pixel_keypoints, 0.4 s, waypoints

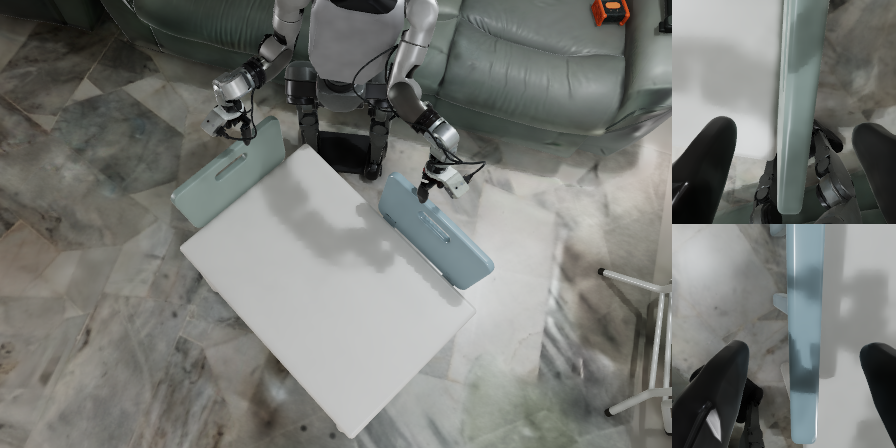R 249 -83 1540, -3 57 82, -73 55 -40, 62. L -261 -240 1563, 1 52 85, -70 -60 38, 62. Camera 2115, 3 -33 -94

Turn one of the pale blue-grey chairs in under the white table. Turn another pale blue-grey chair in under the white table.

R602407497606440498583466496 L395318499394354498411377501
